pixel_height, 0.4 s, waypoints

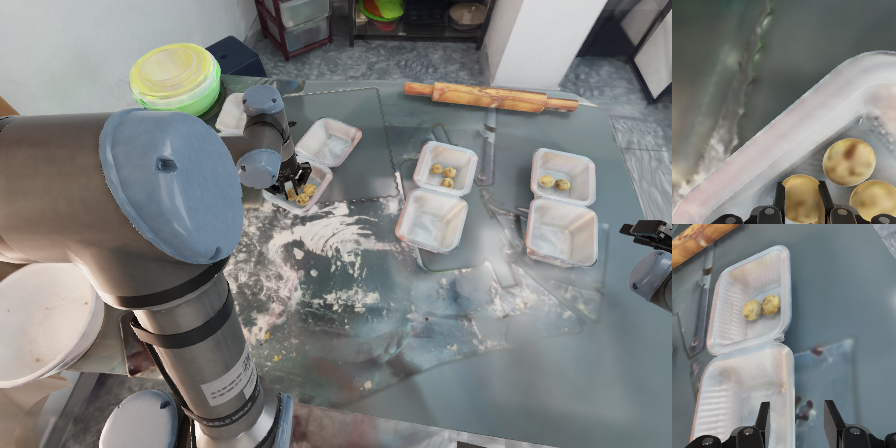R 563 663 342, -21 73 65, 82 50 -29, 40. L -169 760 544, 1 100 1, 94 -1 35, 24. Camera 781, -6 86 50, 100 6 0

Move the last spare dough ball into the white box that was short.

R635234118500500500499 L284172111500500500476
